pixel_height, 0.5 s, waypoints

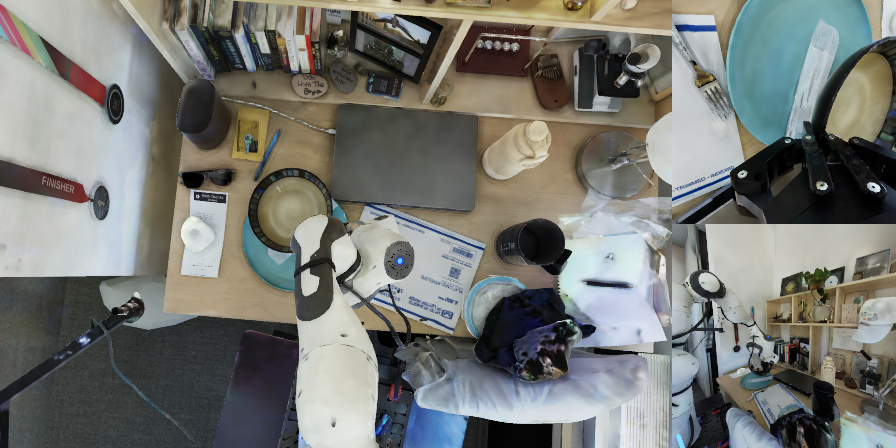R -26 1190 104, -40 89 23, -80 -46 38, 8. Camera 1285, 0 100 9, 100 0 0

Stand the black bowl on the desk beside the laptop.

R318175096501562506492
